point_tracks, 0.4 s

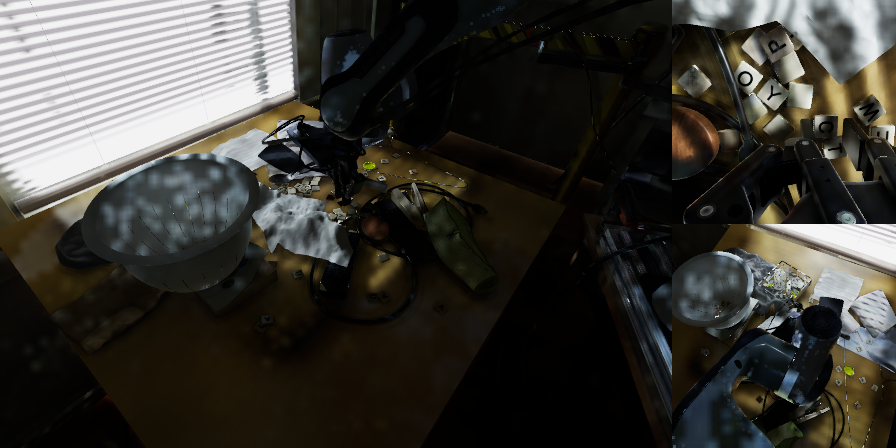R 16 -62 854, -1 76 65, -52 -56 65, 28. Camera 542, 1 -75 -66
0: (344.0, 150.3, 0.776)
1: (348.5, 202.3, 0.839)
2: (337.5, 191.5, 0.870)

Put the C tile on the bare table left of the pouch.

0: (342.6, 154.2, 0.780)
1: (347.7, 205.2, 0.844)
2: (335.6, 194.6, 0.874)
